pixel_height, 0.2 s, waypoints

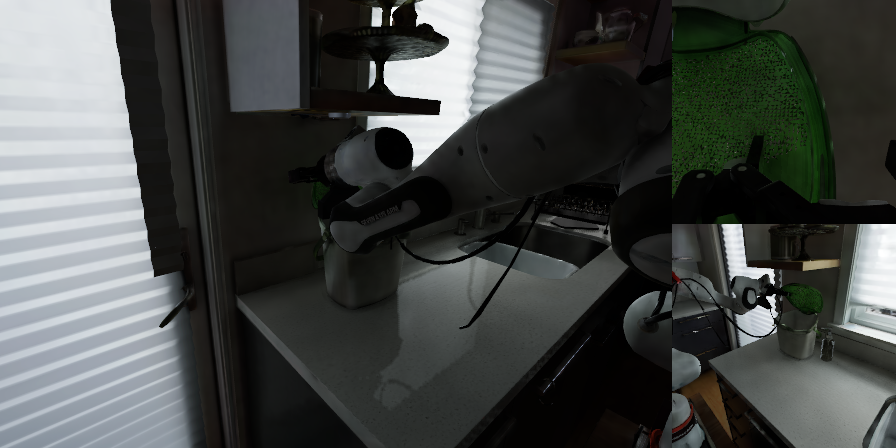R -61 130 813, -45 28 85, -89 0 -46, 84. Camera 720, 1 29 96, 100 -2 0

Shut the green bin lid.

R312178591500501500499
